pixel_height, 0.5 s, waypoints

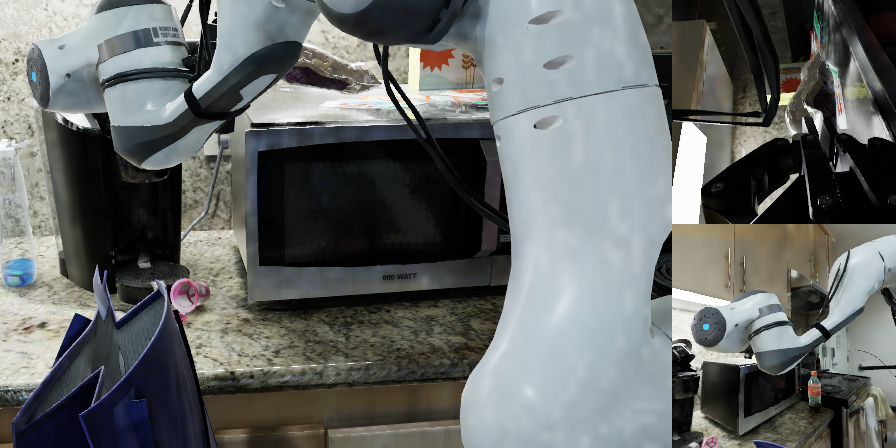R -81 155 1176, 69 4 72, -10 100 3, 9. Camera 536, 0 31 95, 100 -1 0

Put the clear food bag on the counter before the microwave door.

R315086371503535516491
